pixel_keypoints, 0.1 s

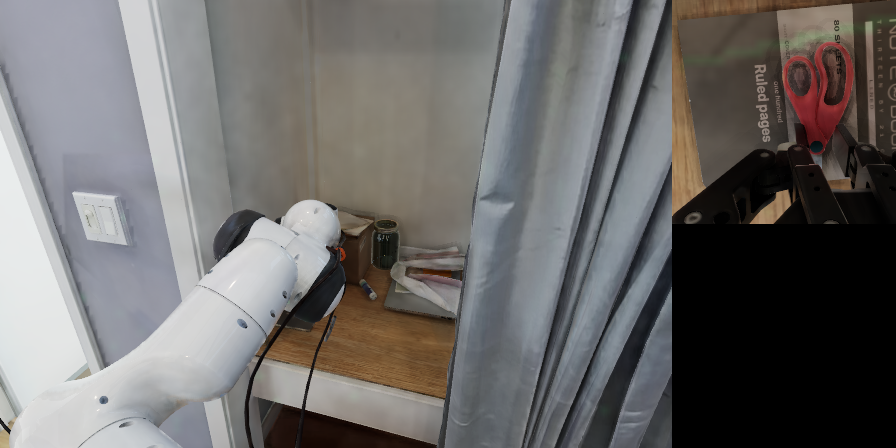R -84 248 1225, -15 87 48, 36 -40 84, 25. Camera 771, -2 -90 -43

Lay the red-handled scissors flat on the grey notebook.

R478573499472622509474617491
